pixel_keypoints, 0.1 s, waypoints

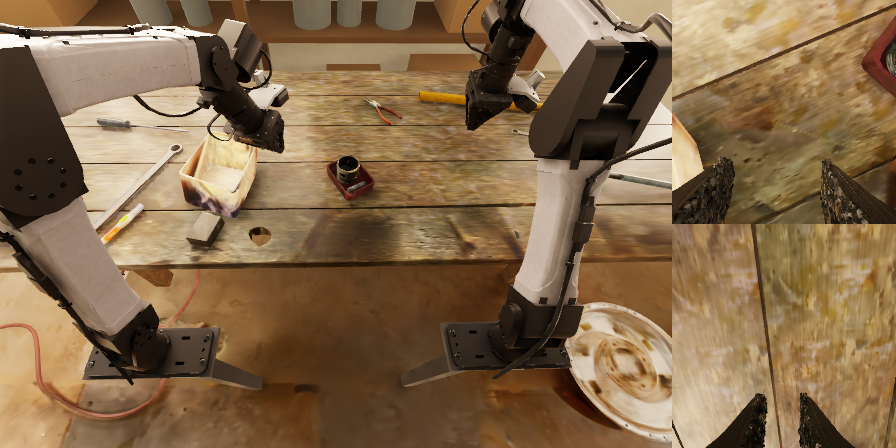R 304 -226 643, -1 54 84, -8 84 -54, 18. L -140 -170 626, 24 26 94, 90 29 -31, 45. Camera 555, 1 -54 -84

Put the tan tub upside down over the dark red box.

R661270500634342497637356503 L396326493433393496409386484
